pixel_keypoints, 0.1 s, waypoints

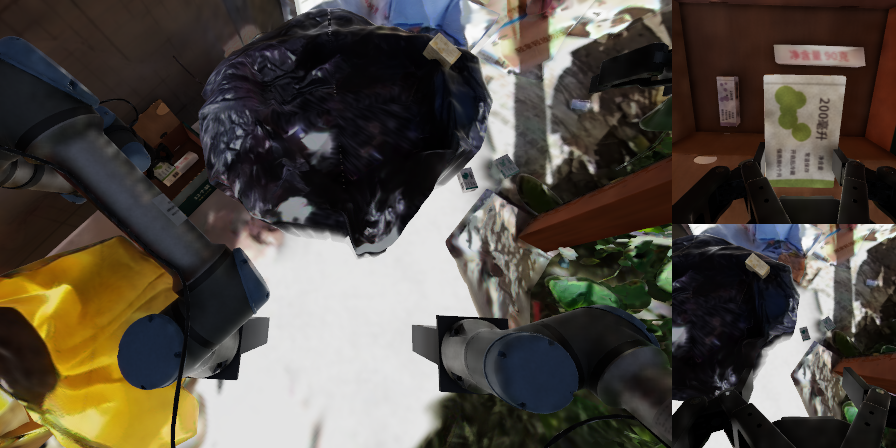R 381 -179 396, 4 -19 98, 100 5 -3, 88. L -611 -185 1089, 4 29 96, 61 -77 21, 63. Camera 1183, -2 -28 -96

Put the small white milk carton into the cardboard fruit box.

R884246500746294500834298500 L311403513339417511324438513
